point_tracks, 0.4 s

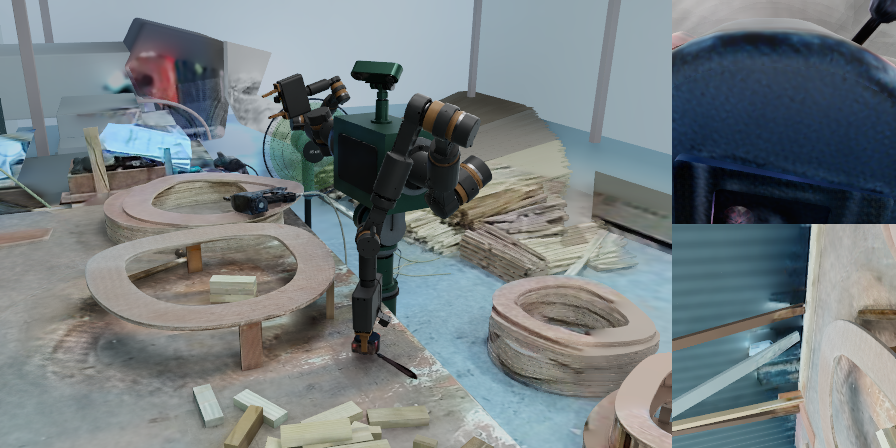R -241 -422 2246, -84 41 -36, 23 87 44, 72. L 77 282 1532, 2 94 34, -25 33 -91, 63. Base. Head 30 45. Camera 841, 0 -94 -34
0: (297.6, 95.2, 2.289)
1: (265.1, 94.0, 2.226)
2: (272.3, 118.4, 2.267)
10: (367.6, 295.1, 1.491)
11: (364.0, 348.1, 1.494)
12: (370.9, 331.0, 1.570)
base: (0.000, 0.000, 0.000)
head: (0.523, 0.784)

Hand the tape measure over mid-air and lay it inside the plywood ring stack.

0: (297.6, 95.1, 2.289)
1: (265.1, 94.0, 2.226)
2: (272.3, 118.4, 2.267)
10: (360.9, 262.9, 1.462)
11: (359.3, 309.1, 1.506)
12: (360.9, 298.3, 1.542)
base: (0.000, 0.000, -0.001)
head: (0.524, 0.783)
